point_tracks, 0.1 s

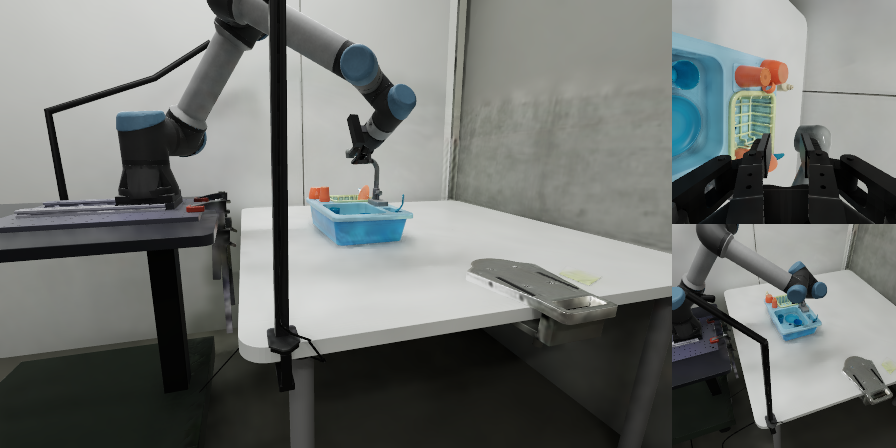R 62 -224 1059, -37 31 88, -20 -95 25, 26. Camera 290, 1 -97 -23
0: (371.8, 136.0, 0.953)
1: (356.4, 162.2, 1.053)
2: (353.5, 149.8, 1.064)

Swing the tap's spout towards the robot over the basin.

0: (375.2, 126.2, 0.932)
1: (359.2, 153.9, 1.032)
2: (356.1, 141.4, 1.043)
